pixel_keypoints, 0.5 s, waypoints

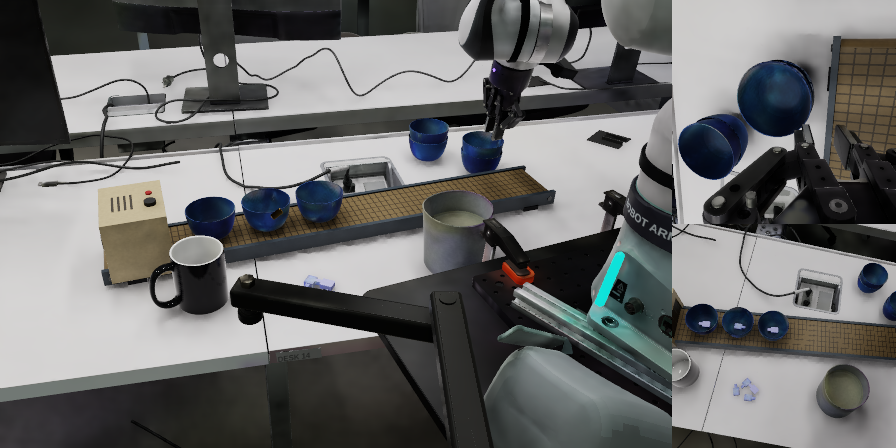R 317 -188 1295, -6 70 71, 29 69 -66, 25. Camera 667, 0 -84 -54

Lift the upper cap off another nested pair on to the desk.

R675290518655355516666375516
